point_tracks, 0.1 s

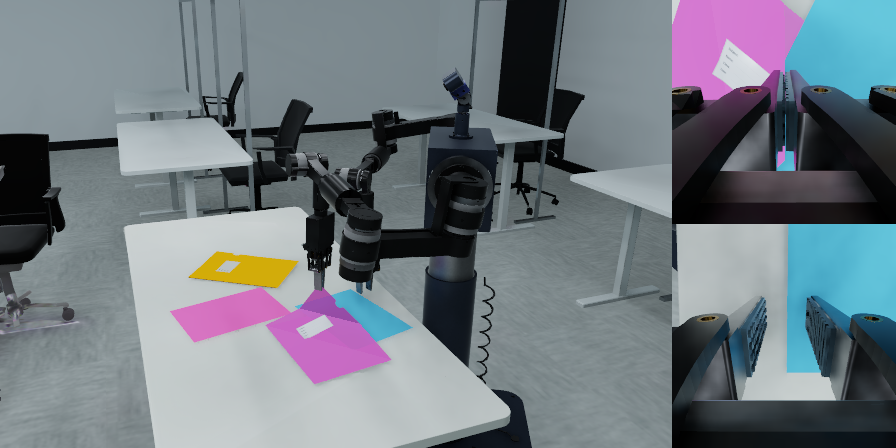R 88 196 1857, 0 94 35, -82 20 -54, 28. L -48 171 1677, -3 96 28, 46 -24 86, 0. Base. Head 0 36. Camera 860, 0 -94 -34
0: (364.9, 251.4, 1.815)
1: (370.2, 284.6, 1.869)
2: (358.1, 288.5, 1.844)
10: (320.1, 244.3, 1.643)
11: (321.0, 283.2, 1.686)
12: (317.5, 285.6, 1.668)
base: (0.000, 0.000, 0.000)
head: (0.000, 0.620)

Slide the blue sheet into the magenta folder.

0: (365.5, 254.3, 1.812)
1: (371.0, 287.4, 1.868)
2: (358.3, 291.5, 1.841)
10: (320.1, 244.3, 1.643)
11: (320.9, 283.3, 1.686)
12: (317.5, 285.6, 1.669)
